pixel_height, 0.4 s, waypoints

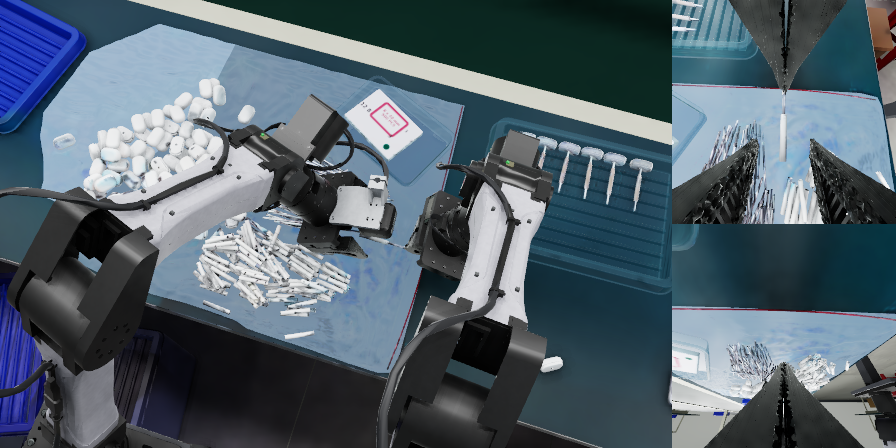R 108 821 278, -41 91 10, -27 -1 -96, 2. L 38 824 297, 61 78 -17, -26 -1 -97, 53. Camera 890, 0 93 36, 100 0 0

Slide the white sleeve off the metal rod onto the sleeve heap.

R415248069500500500499 L366237064500501500495
